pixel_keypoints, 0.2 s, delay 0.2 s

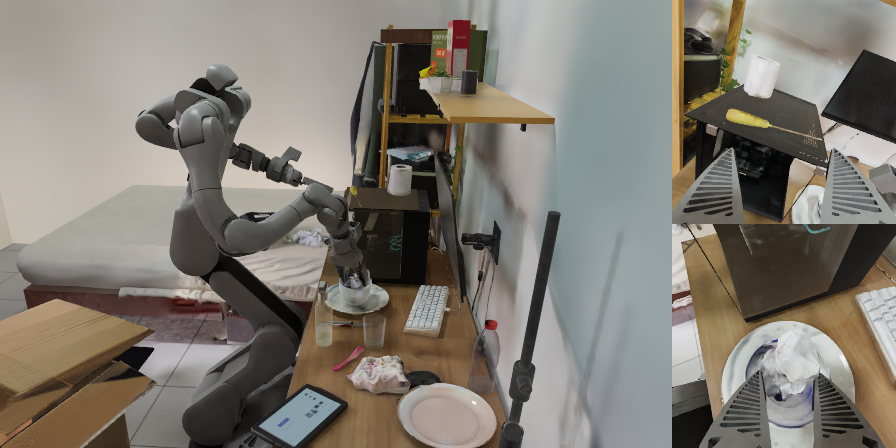R 64 194 1740, 22 70 68, 88 16 -45, 68. L -22 -122 1891, 93 38 4, 4 2 -100, 119. Camera 862, 0 -94 -34

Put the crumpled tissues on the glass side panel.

R512554506506583507533593505
